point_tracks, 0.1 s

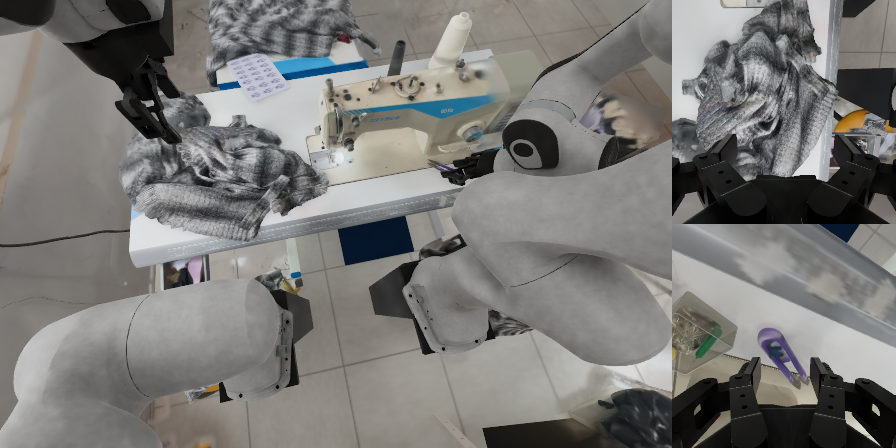R 331 -157 726, -37 -15 92, -77 60 -21, 44. L -265 -176 418, 0 29 96, 21 94 -29, 85. Camera 660, 0 -32 -95
0: (492.1, 166.0, 0.616)
1: (460.3, 162.3, 0.733)
2: (445.0, 175.0, 0.719)
10: (112.0, 45.4, 0.303)
11: (174.2, 143.1, 0.403)
12: (172.5, 90.6, 0.433)

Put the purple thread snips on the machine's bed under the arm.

hold
